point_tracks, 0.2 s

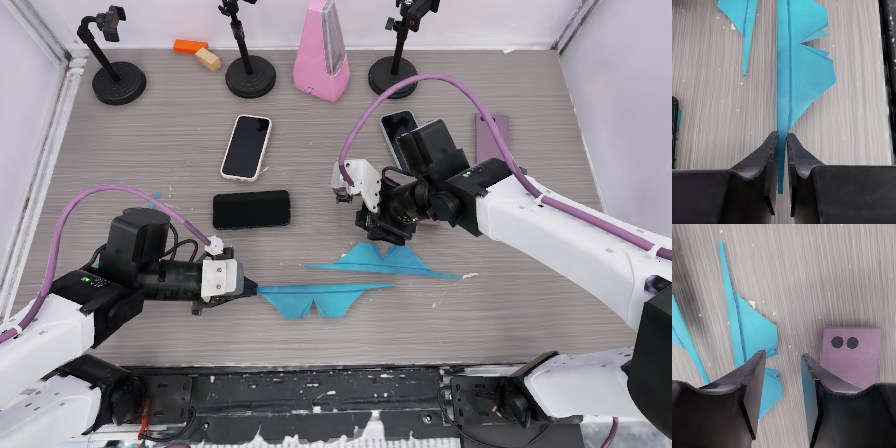R 64 3 679, -62 19 76, 16 -92 35, 32. L -140 105 647, 86 12 49, 5 94 -32, 8. Camera 709, 1 -38 -92
0: (430.2, 210.9, 0.587)
1: (371.9, 239.9, 0.670)
2: (375.7, 211.8, 0.688)
10: (171.4, 285.1, 0.588)
11: (249.9, 297.1, 0.643)
12: (250.2, 280.0, 0.652)

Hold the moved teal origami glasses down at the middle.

0: (418.9, 234.2, 0.583)
1: (356.4, 254.3, 0.660)
2: (360.1, 232.1, 0.674)
10: (155.2, 276.2, 0.551)
11: (239.4, 291.2, 0.605)
12: (240.4, 277.6, 0.612)
